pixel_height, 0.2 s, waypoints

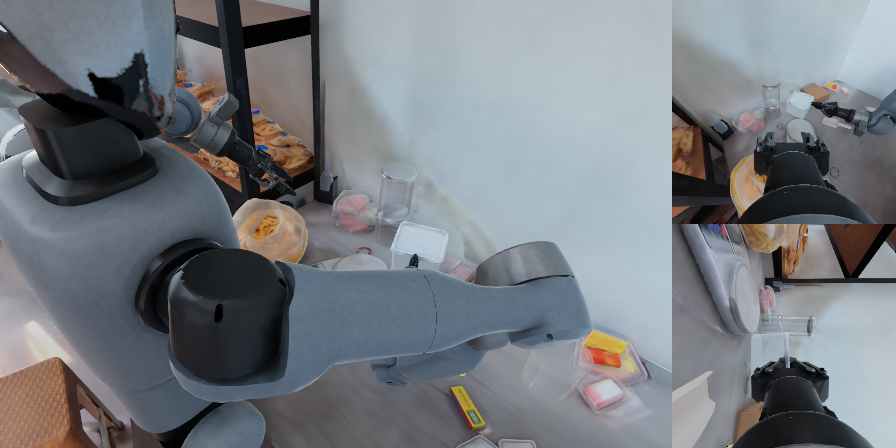R 200 670 766, 28 0 96, 0 -100 0, 9. L -97 524 854, 73 67 15, 20 0 -98, 63. Camera 787, 1 60 80, 100 -1 0

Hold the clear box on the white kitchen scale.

R408252140501497500491 L292186263500500500498
